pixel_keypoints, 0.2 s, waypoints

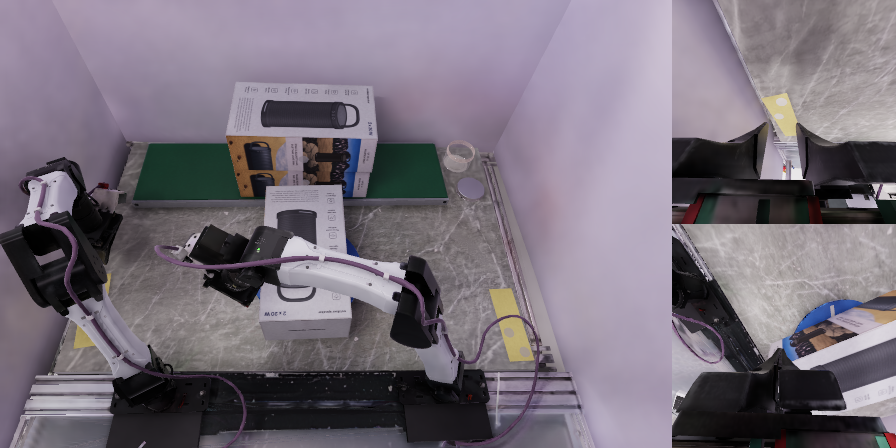R -196 143 833, -46 30 84, 38 -78 49, 1. L -569 76 962, -12 55 83, 98 18 2, 46. Camera 956, 5 -55 -83

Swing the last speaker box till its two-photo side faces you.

R433614527417640524420631520 L244513539272565522248557524
